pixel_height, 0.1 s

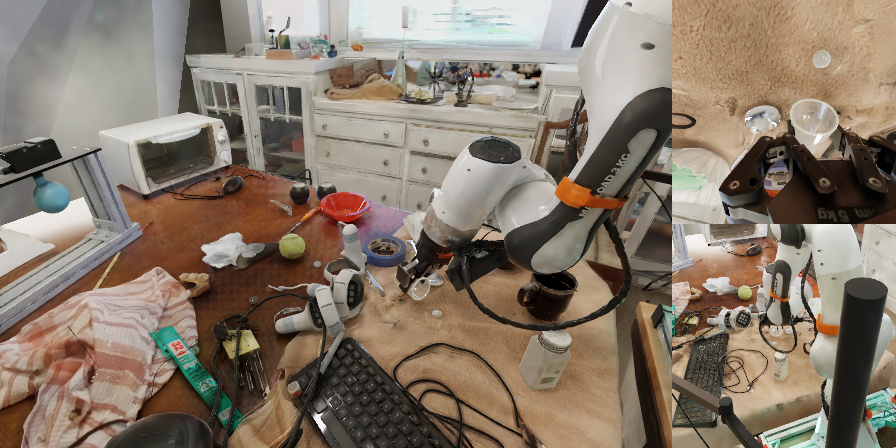R 159 480 550, -17 95 26, -83 0 -56, 48. Camera 506, -1 52 86, 100 1 0

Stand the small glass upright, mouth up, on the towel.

R417278039498500499459
